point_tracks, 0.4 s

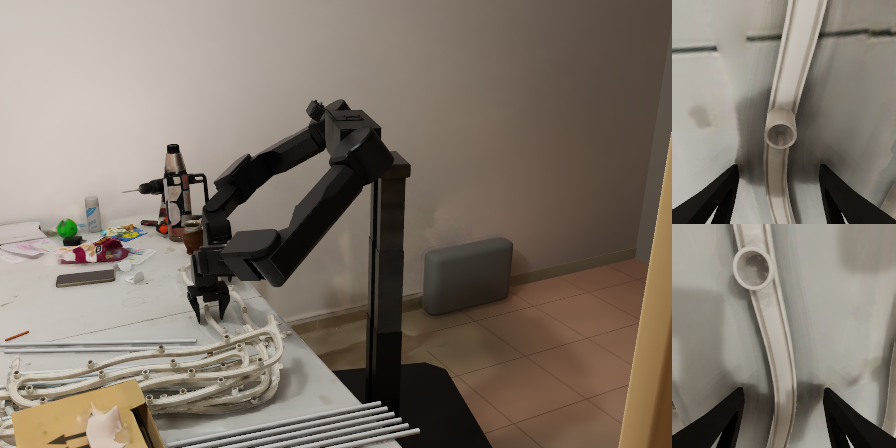R -356 172 2136, 0 94 34, -90 15 -41, 56. L -347 257 1914, 1 94 34, 93 -13 36, 58. Base. Camera 910, 0 -94 -34
0: (218.0, 243.5, 2.095)
1: (232.0, 277.7, 2.152)
2: (208.0, 282.1, 2.120)
10: (207.1, 277.3, 1.874)
11: (224.1, 314.7, 1.928)
12: (195.9, 319.9, 1.900)
base: (0.000, 0.000, 0.000)

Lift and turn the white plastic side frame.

0: (217.7, 243.9, 2.095)
1: (231.5, 278.1, 2.152)
2: (207.6, 282.4, 2.121)
10: (206.3, 275.8, 1.876)
11: (223.0, 313.2, 1.930)
12: (194.9, 318.1, 1.903)
